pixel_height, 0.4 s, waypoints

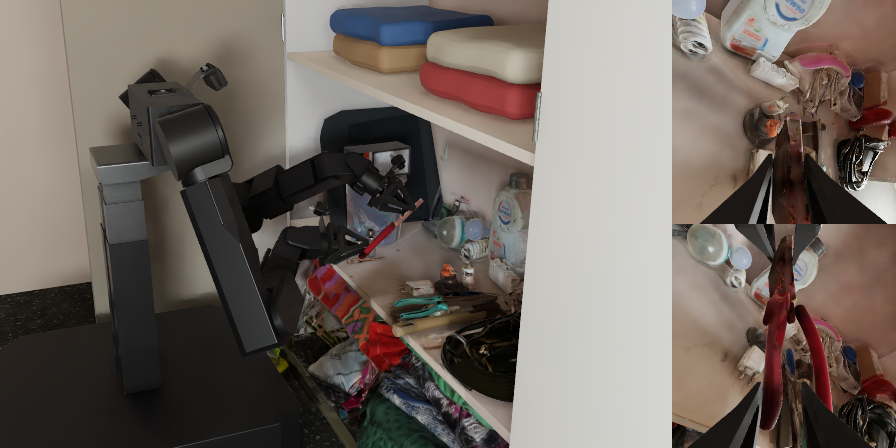R 58 674 1703, 95 14 29, 30 -71 -64, 30. L 175 623 1811, 81 52 -26, 20 -67 -71, 24. Camera 802, 0 34 94, 100 0 0

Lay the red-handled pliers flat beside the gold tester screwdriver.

R373253125513507525501 L412215154520505513476
